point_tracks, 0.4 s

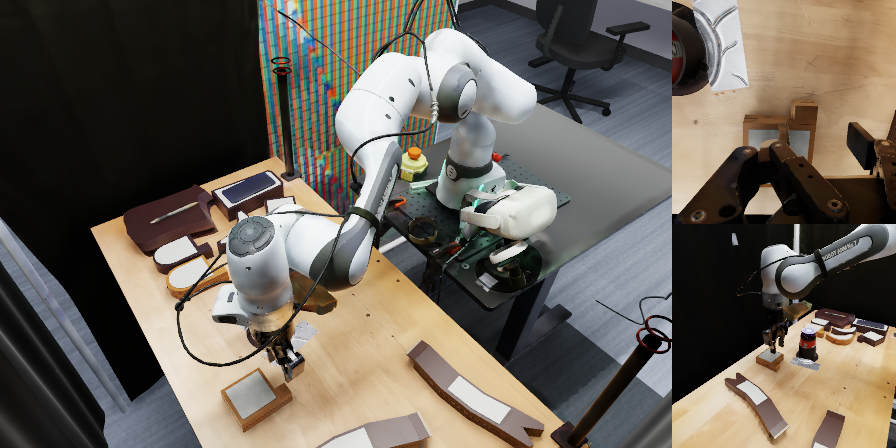R -102 268 931, 5 74 67, 64 49 -59, 53. Camera 940, 0 -73 -68
0: (272.7, 328.1, 0.850)
1: (270.7, 353.7, 0.953)
2: (293.1, 379.4, 0.909)

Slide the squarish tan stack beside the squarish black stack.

0: (266.7, 347.0, 0.853)
1: (263.5, 368.2, 0.957)
2: (284.3, 396.6, 0.914)
